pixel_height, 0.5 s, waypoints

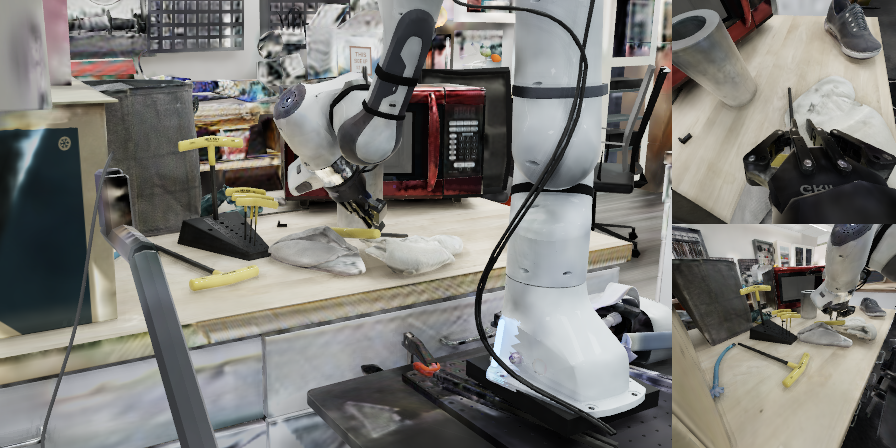R 74 358 1392, 44 73 52, 69 10 -72, 22. Camera 415, 0 25 97, 100 0 0

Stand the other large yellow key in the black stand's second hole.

R370231039504499502501
